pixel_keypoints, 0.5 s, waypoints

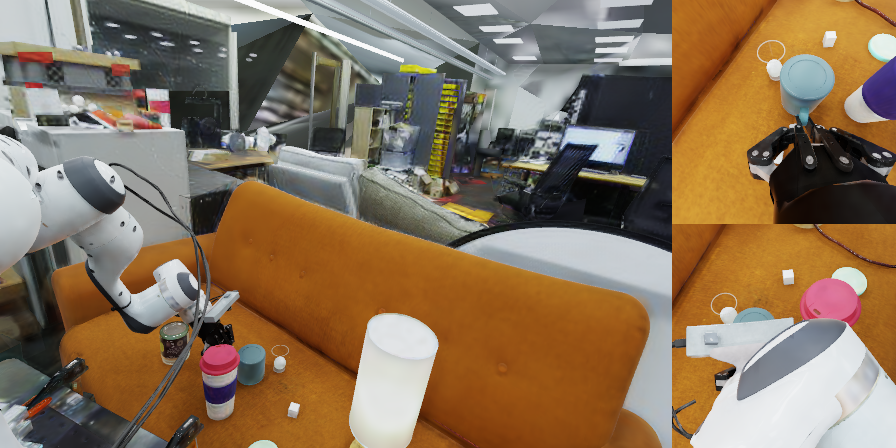R -318 410 1004, 50 84 18, -23 33 -92, 15. Camera 791, 8 -94 -34

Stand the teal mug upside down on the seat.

R377662497400708484396714498
